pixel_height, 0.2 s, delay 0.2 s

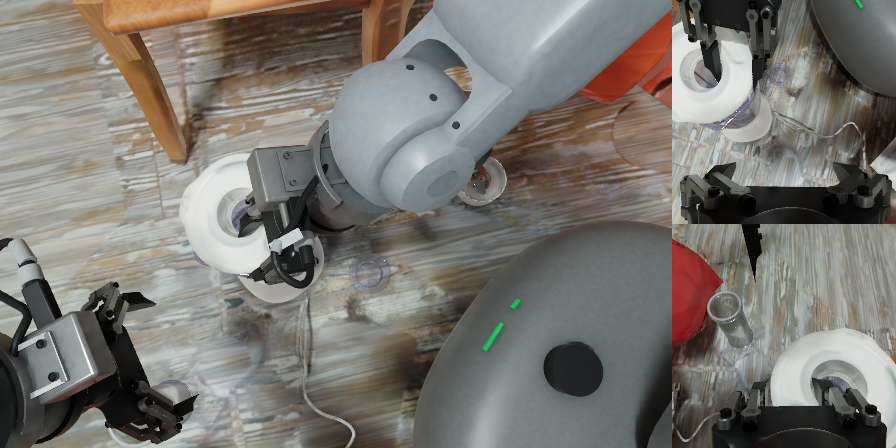R -95 623 88, -48 87 -15, -26 3 97, 45. L -158 577 -12, 22 97 12, 46 0 -89, 96. Camera 1007, 0 98 19, 100 0 0

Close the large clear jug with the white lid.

R248256374498500508455 L174350430500500500501
